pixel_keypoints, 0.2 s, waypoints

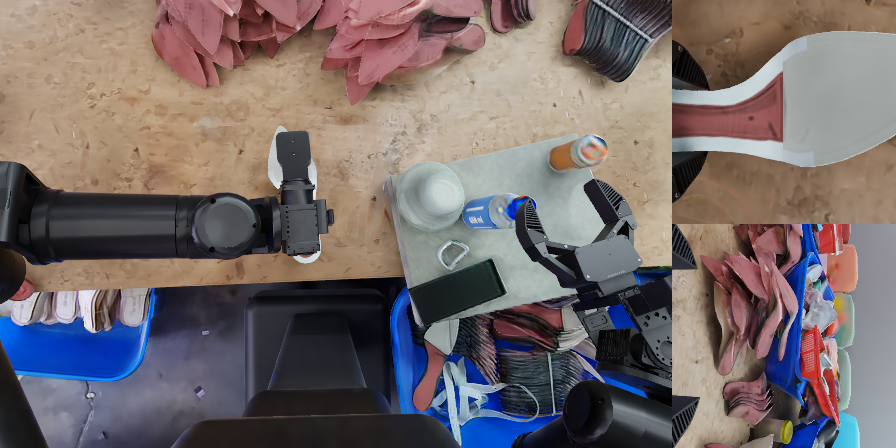R 303 -57 535, -29 -91 30, 96 -28 9, 94. L -60 -6 721, -4 2 100, 100 -8 5, 49. Camera 767, 5 -2 -100

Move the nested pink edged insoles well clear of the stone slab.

L443487494465490495434493495
